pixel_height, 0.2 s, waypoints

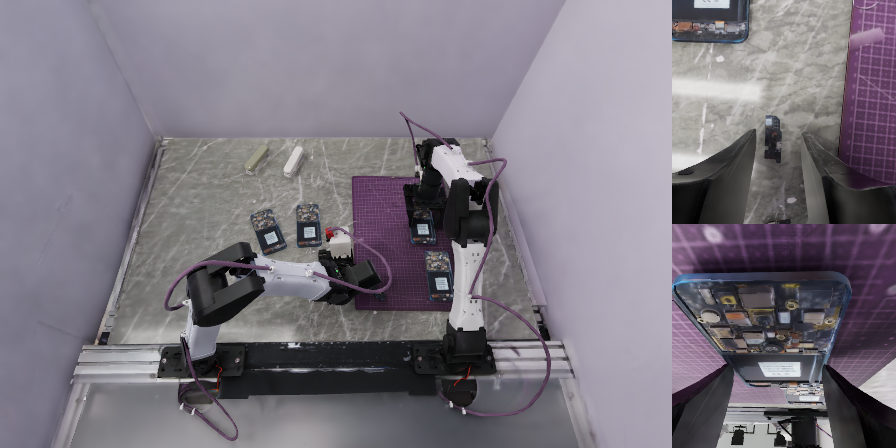R 282 931 576, -1 98 -18, 100 1 -3, 71. L 20 918 420, -7 60 80, 100 0 9, 38. Camera 954, 2 85 52, 100 -3 0

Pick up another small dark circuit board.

R422222023500500500459 L333270019499499503501
